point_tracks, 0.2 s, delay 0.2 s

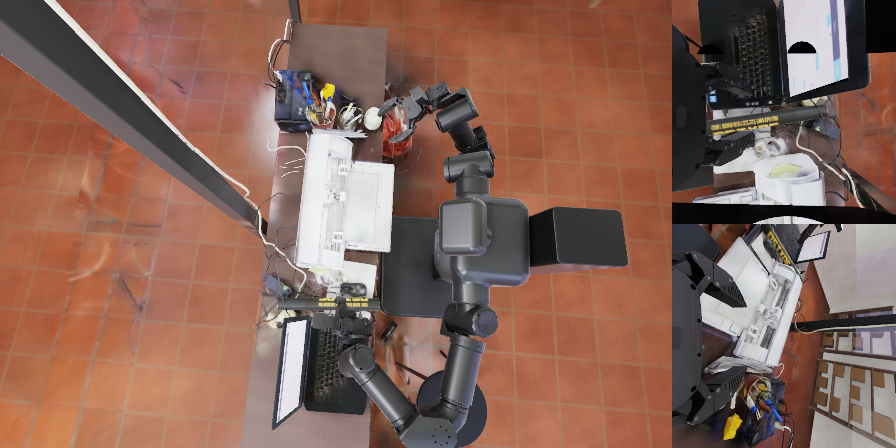R 171 -360 1207, -77 40 51, -36 -92 18, 108. L -2 333 1165, -20 17 97, 16 -97 20, 73. Camera 1367, 0 -21 -98
0: (407.8, 112.9, 1.146)
1: (386.7, 145.3, 1.195)
2: (374.1, 116.7, 1.218)
10: (342.5, 317.3, 1.049)
11: (337.3, 300.7, 1.174)
12: (333.4, 326.3, 1.156)

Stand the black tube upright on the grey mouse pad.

10: (331.6, 306.0, 1.081)
11: (330.8, 293.2, 1.207)
12: (330.5, 316.4, 1.189)
